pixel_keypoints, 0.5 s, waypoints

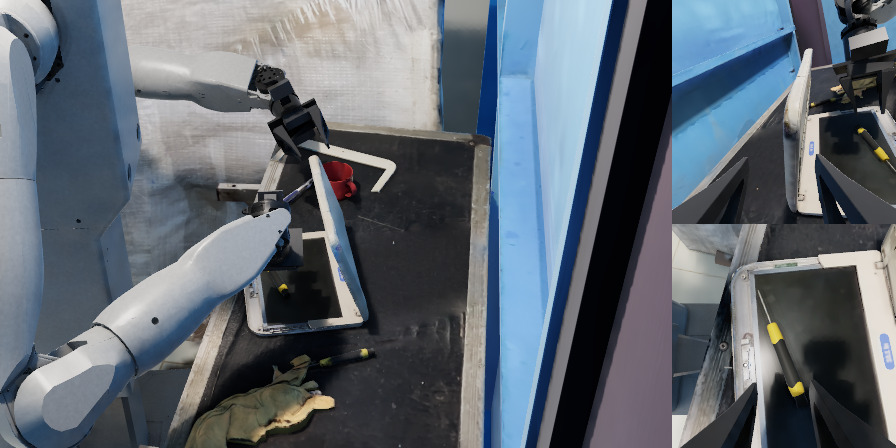R -109 67 1636, -3 30 95, 100 -3 5, 40. L -43 -140 1741, 39 64 -66, -88 48 -5, 52. Camera 1139, 0 -79 -62

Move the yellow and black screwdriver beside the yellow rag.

R438529508421560507457557508 L454335500459403500495374500
